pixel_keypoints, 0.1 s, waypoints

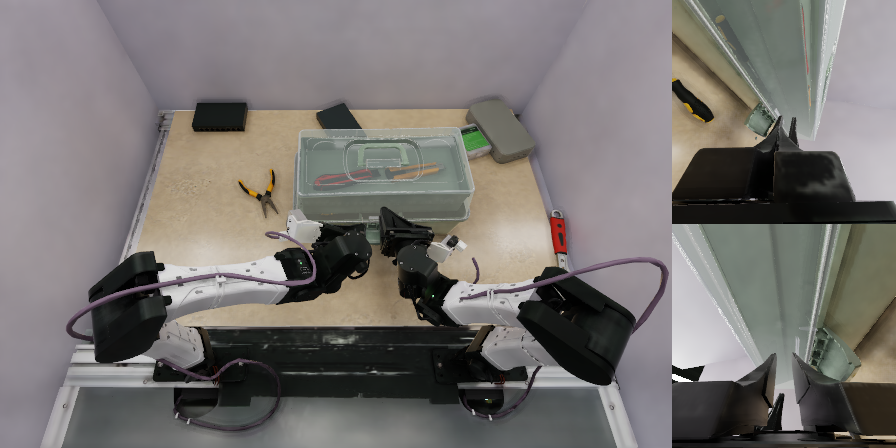R 116 -18 822, -2 -79 61, -8 61 79, 22. L 51 7 788, 18 -55 81, 24 -78 -58, 0. Camera 864, 0 -48 -88

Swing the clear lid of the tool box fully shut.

R558567501554492506552507500 L515559504524502504522512504
